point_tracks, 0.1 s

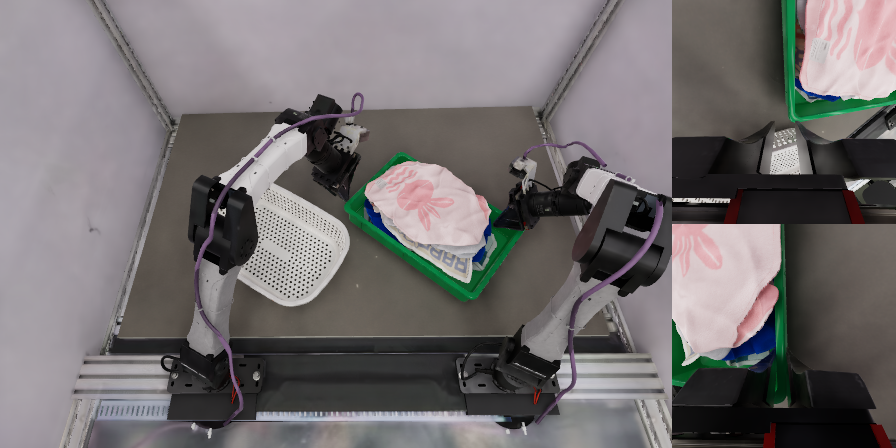R 404 -10 928, -65 3 76, 66 -47 58, 12. L 12 -78 913, 48 33 81, 70 41 -58, 32. Camera 860, -4 -49 -87
0: (551.8, 218.1, 0.837)
1: (496.4, 223.0, 0.919)
2: (501.7, 216.9, 0.937)
10: (315.1, 169.9, 0.816)
11: (348.8, 195.7, 0.898)
12: (333.6, 188.1, 0.929)

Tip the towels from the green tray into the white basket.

0: (552.6, 217.2, 0.836)
1: (498.6, 221.3, 0.923)
2: (502.0, 217.4, 0.934)
10: (322.8, 181.4, 0.833)
11: (354.9, 204.9, 0.916)
12: (339.7, 197.5, 0.946)
